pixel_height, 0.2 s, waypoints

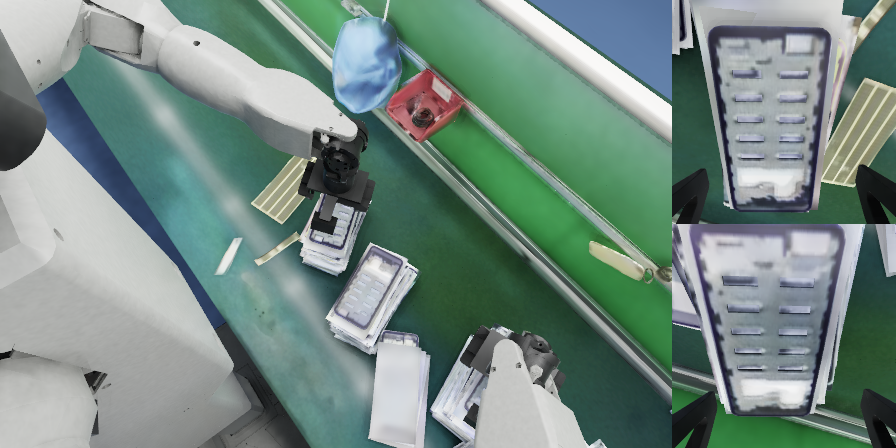R 282 745 93, 27 96 10, -78 15 61, 89. L -3 771 423, -8 99 6, -96 -10 27, 89. Camera 940, 0 90 43, 100 0 0

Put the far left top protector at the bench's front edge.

R514369197501501498499 L335202163500500499500
